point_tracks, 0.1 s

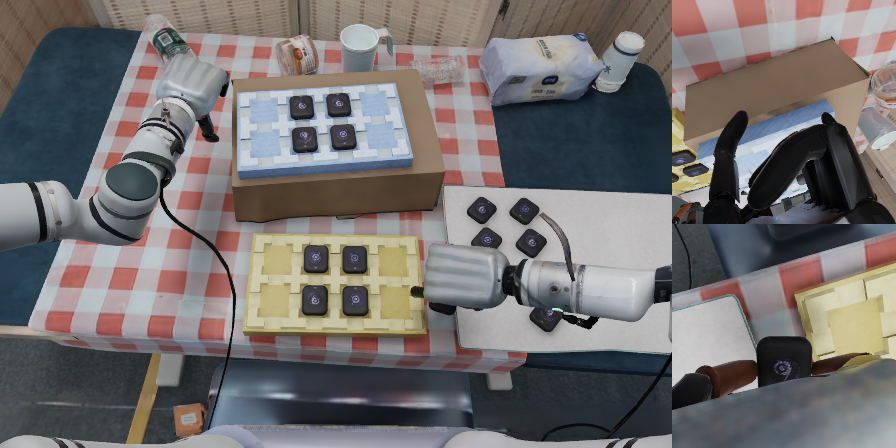R 165 108 697, -2 49 87, -95 -27 13, 39, tips -5 90 127, -14 123 156, -17 76 90, -33 82 79, -47 83 64. L -199 -182 772, 39 27 88, 10 -96 25, 74, tips 30 82 134, 44 144 144, 33 86 79, 49 84 69, 60 88 52. Camera 723, 2 -50 -87
0: (466.8, 262.0, 0.593)
1: (464.9, 301.2, 0.693)
2: (426.3, 289.6, 0.701)
3: (-0.005, 0.090, 0.127)
4: (-0.014, 0.123, 0.156)
5: (-0.017, 0.076, 0.090)
6: (-0.033, 0.082, 0.079)
7: (-0.047, 0.083, 0.064)
10: (165.4, 75.5, 0.666)
11: (221.3, 89.8, 0.783)
12: (212.2, 140.9, 0.760)
13: (0.030, 0.082, 0.134)
14: (0.044, 0.144, 0.144)
15: (0.033, 0.086, 0.079)
16: (0.049, 0.084, 0.069)
17: (0.060, 0.088, 0.052)

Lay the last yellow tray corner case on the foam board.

0: (491.8, 263.7, 0.594)
1: (479.5, 302.9, 0.695)
2: (454.4, 291.7, 0.703)
10: (165.5, 75.4, 0.666)
11: (221.4, 89.8, 0.783)
12: (212.3, 140.6, 0.760)
14: (0.044, 0.145, 0.144)
